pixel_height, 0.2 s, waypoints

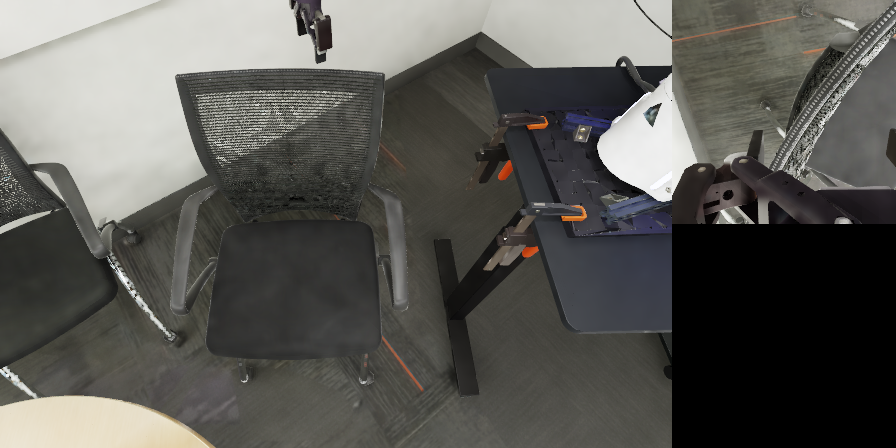R -50 502 690, 0 100 3, 42 3 -91, 88. Camera 755, 0 87 48, 100 0 0

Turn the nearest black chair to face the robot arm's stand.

R307051241497498500500
